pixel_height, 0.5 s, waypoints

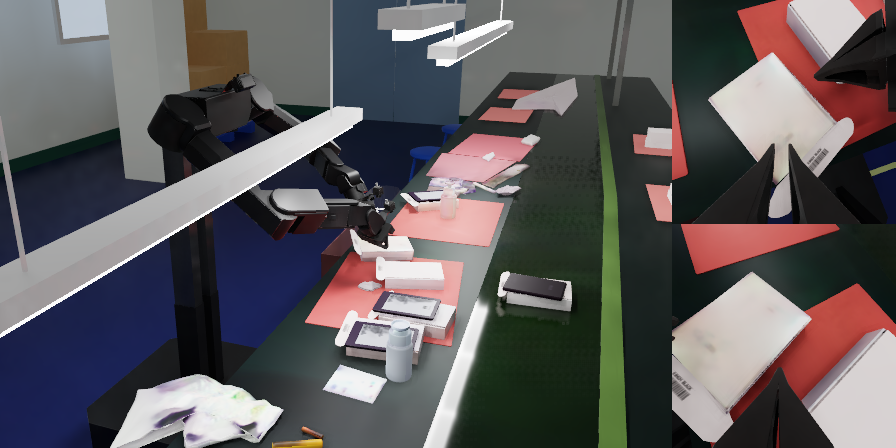R 155 756 1874, 45 78 44, 71 -1 -71, 0. L 109 734 1985, 41 83 -38, -61 -6 -79, 15. Camera 821, 0 34 94, 100 0 0

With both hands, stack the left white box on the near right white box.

R386254035500501502500 L379226065498531491485
